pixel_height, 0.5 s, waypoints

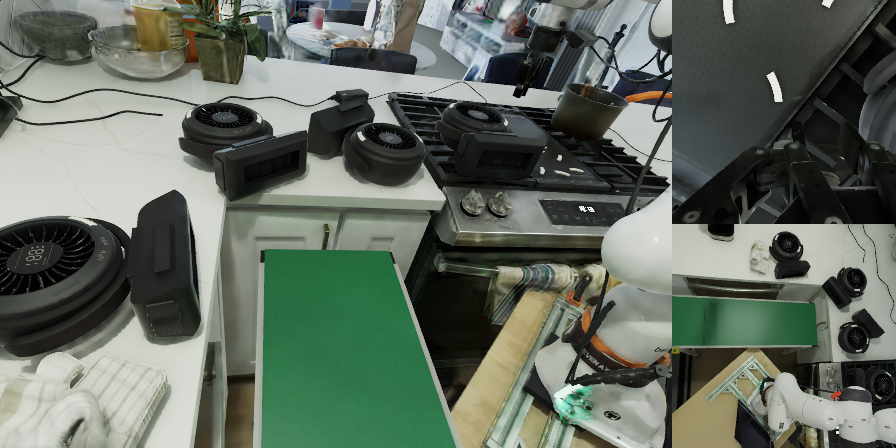R 575 293 1036, 1 100 -1, -72 0 -70, 32. Camera 486, 10 63 77, 99 -15 0

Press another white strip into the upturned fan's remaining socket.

R508128075501468501501
